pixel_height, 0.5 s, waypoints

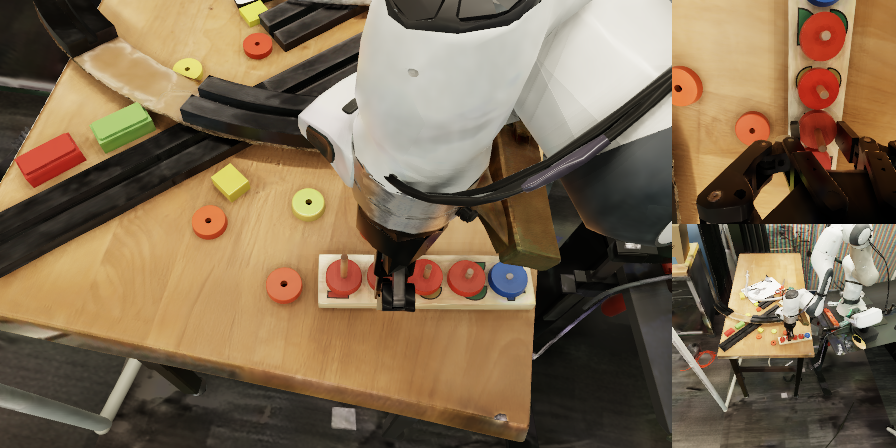R 50 510 209, -1 100 0, -2 0 -100, 35. Camera 544, 0 89 46, 100 0 0

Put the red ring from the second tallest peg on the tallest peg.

R389247092500500500485
